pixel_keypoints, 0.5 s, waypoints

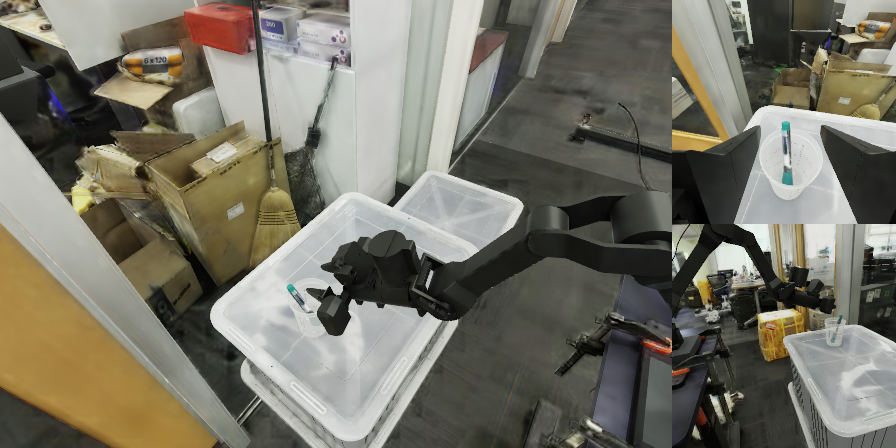R -31 105 670, -82 0 57, 43 -65 63, 55. Camera 729, -5 -71 -70

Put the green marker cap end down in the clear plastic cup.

R544591488476607486496558492
